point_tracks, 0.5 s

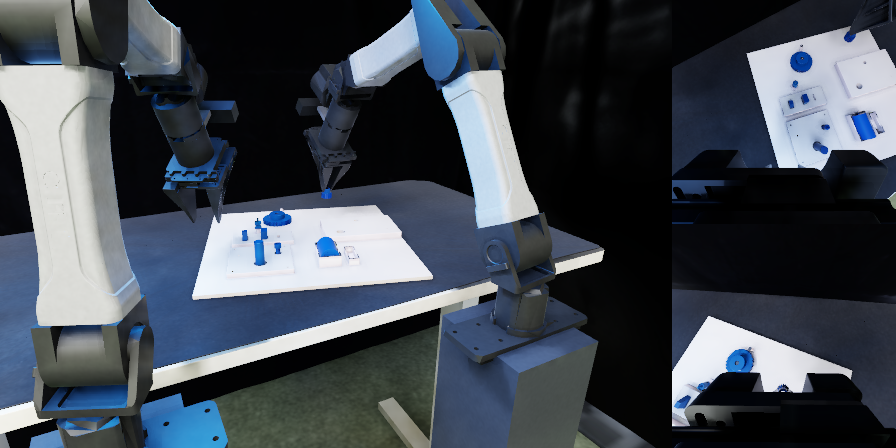R -19 -82 964, -30 60 74, 87 -15 48, 12. L -212 -13 724, 8 65 75, 99 3 -14, 40. Camera 344, -1 -94 -35
0: (344.9, 145.2, 0.876)
1: (320.7, 186.8, 0.957)
2: (333.6, 185.1, 0.972)
10: (179.3, 159.3, 0.633)
11: (222.7, 216.2, 0.720)
12: (187.6, 215.2, 0.728)

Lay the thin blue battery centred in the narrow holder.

0: (311.7, 140.0, 0.895)
1: (291.2, 180.9, 0.976)
2: (298.9, 179.5, 0.987)
10: (121.7, 166.4, 0.627)
11: (176.8, 224.2, 0.707)
12: (145.9, 220.2, 0.726)
